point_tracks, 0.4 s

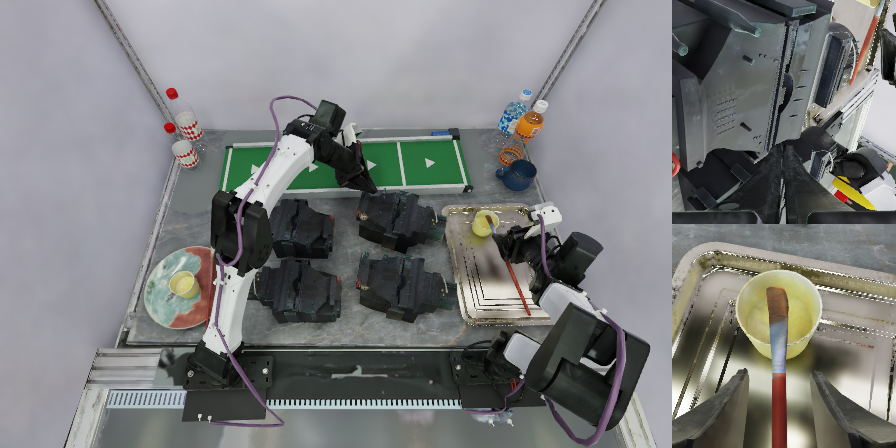R 422 26 859, -23 -62 75, 97 -23 10, 35. L 89 -92 853, 75 30 59, 66 -36 -65, 0. Camera 853, -3 -50 -87
0: (536.4, 269.1, 0.769)
1: (494.5, 237.0, 0.856)
2: (514.5, 231.9, 0.862)
10: (335.9, 168.0, 0.781)
11: (375.0, 185.2, 0.846)
12: (369.1, 188.7, 0.859)

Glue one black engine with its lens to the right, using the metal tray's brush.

0: (530.5, 273.8, 0.794)
1: (490.4, 242.1, 0.881)
2: (509.8, 237.1, 0.887)
